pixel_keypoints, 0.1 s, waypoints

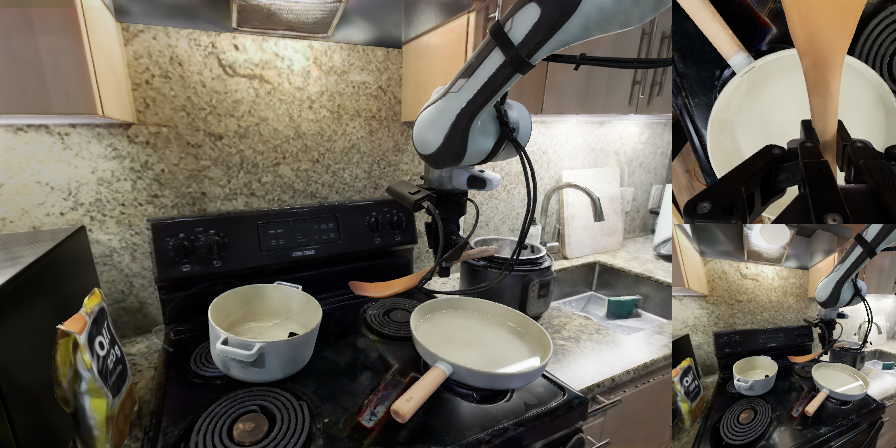R 215 91 662, 3 96 26, -15 -26 95, 17. Camera 464, -3 -97 -26

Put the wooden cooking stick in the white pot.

R590479519589567529585562504
